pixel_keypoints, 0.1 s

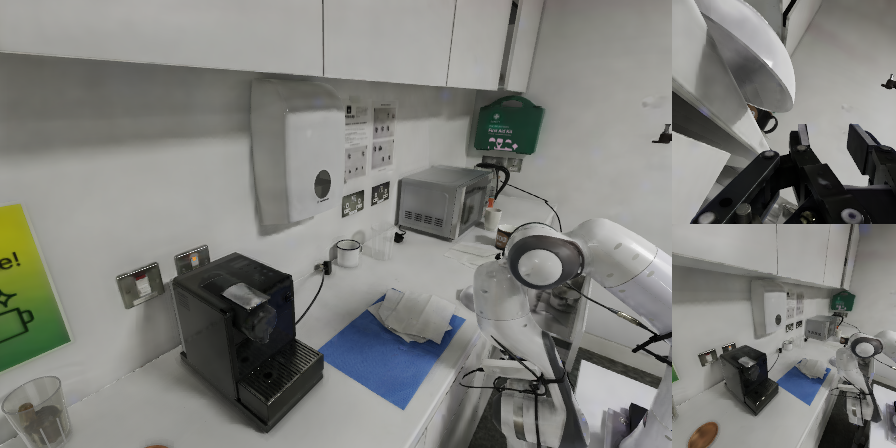R 556 296 953, 32 -77 55, 68 -22 -70, 35. Camera 600, 0 -93 -36

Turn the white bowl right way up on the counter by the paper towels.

R683710506674648500691648508
